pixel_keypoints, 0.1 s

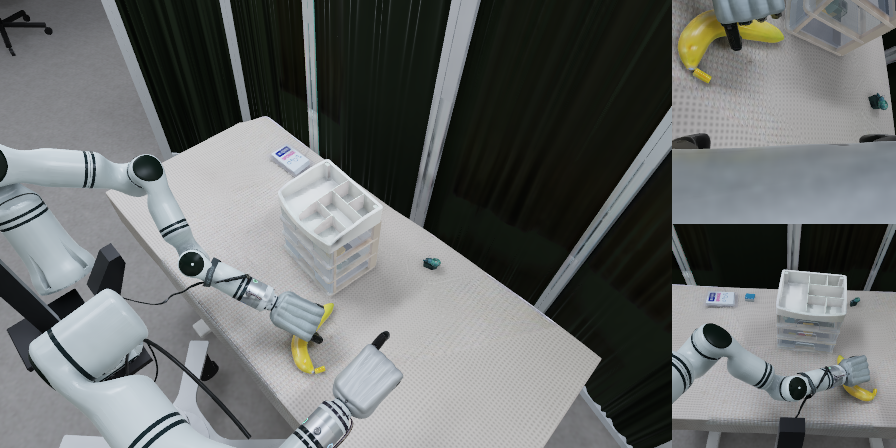R 61 261 817, -4 -6 100, 63 -78 -2, 106, tips -23 66 141, -31 158 141, -33 83 87, -45 85 69, -60 79 59. L -68 250 1027, 18 42 89, 82 44 -37, 34, tips -11 94 119, 6 123 147, 14 81 85, 30 85 76, 47 83 69. Camera 967, 0 -64 -76

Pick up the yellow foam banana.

L458639498475659505468652492
